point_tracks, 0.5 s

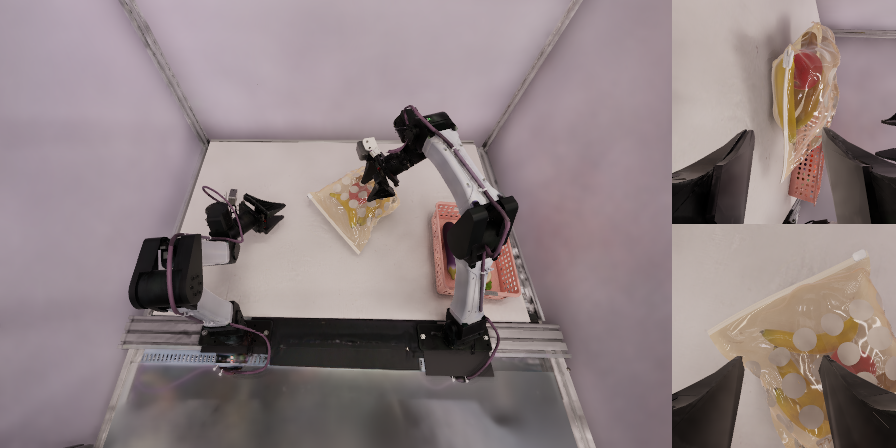R 86 -97 775, -79 43 44, -22 -86 45, 55. L -185 -45 883, 53 -55 64, 26 -62 -74, 50. Camera 838, -1 -50 -87
0: (405.7, 166.7, 0.722)
1: (370.4, 200.2, 0.758)
2: (363.3, 178.5, 0.792)
10: (249.9, 231.3, 0.805)
11: (278.8, 202.4, 0.857)
12: (276.5, 217.0, 0.909)

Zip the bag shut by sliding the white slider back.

0: (407.3, 169.4, 0.724)
1: (372.2, 203.4, 0.752)
2: (364.4, 182.2, 0.790)
10: (248.9, 230.2, 0.797)
11: (278.8, 200.5, 0.841)
12: (277.0, 214.2, 0.896)
